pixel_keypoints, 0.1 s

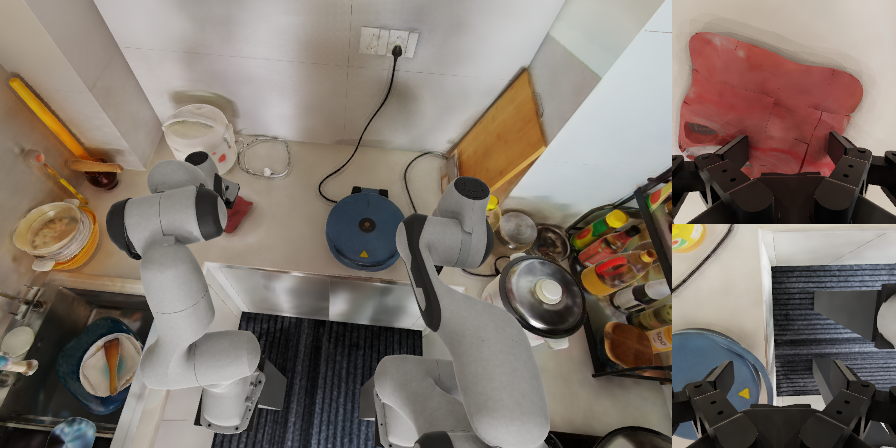R 251 93 980, -4 50 86, -12 85 -50, 85. L -424 -38 1356, -2 49 87, -18 86 -48, 70. Camera 1405, 2 -48 -88

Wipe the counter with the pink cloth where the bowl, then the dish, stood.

L371462496377503496385473496
